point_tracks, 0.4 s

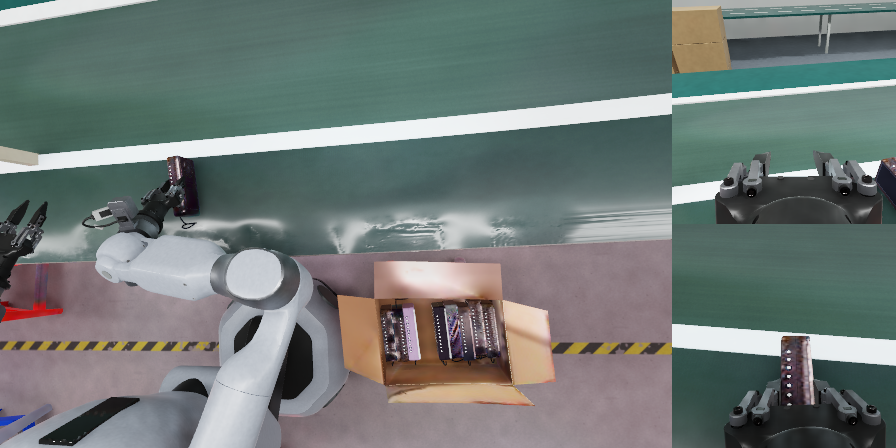R -416 -116 972, 4 -63 78, 97 -16 -17, 34. L -680 -42 840, 16 -88 45, 98 9 -17, 48. Camera 954, -17 -1 -99
0: (158.0, 207.1, 0.879)
1: (167.5, 181.6, 0.976)
2: (186.0, 178.0, 0.967)
10: (5.0, 253.8, 0.785)
11: (47.7, 206.5, 0.834)
12: (22.4, 204.0, 0.846)

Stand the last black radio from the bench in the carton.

0: (171.2, 218.4, 0.823)
1: (180.5, 187.8, 0.914)
2: (188.1, 186.1, 0.912)
10: (5.0, 253.8, 0.785)
11: (47.9, 206.5, 0.833)
12: (22.3, 204.0, 0.846)
